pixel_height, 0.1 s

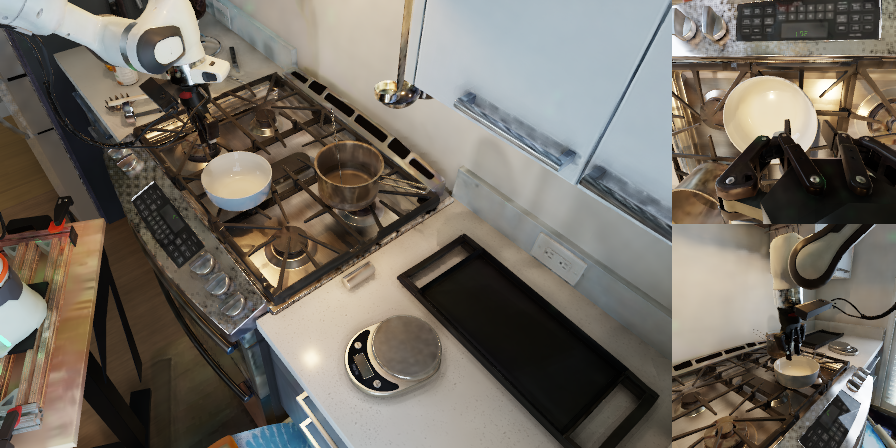R -307 755 943, 7 99 -11, -60 14 79, 45. Camera 940, 1 74 67, 100 -1 0

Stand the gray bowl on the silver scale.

R214138179501500499499
